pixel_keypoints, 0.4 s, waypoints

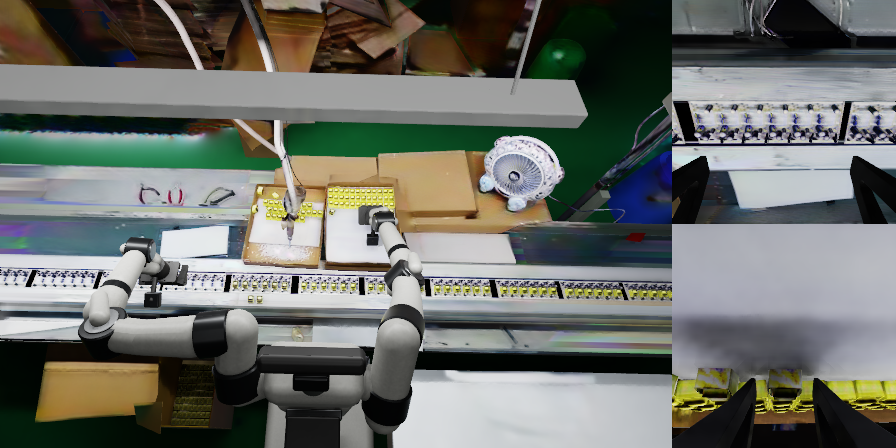R 128 -43 1475, -4 -15 99, -100 1 -3, 36. L -521 182 1223, -3 48 88, -100 -3 -2, 89. Camera 1288, 2 -48 -88

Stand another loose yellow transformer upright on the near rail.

R538490499542482499524482499 L322564500319585500353586500
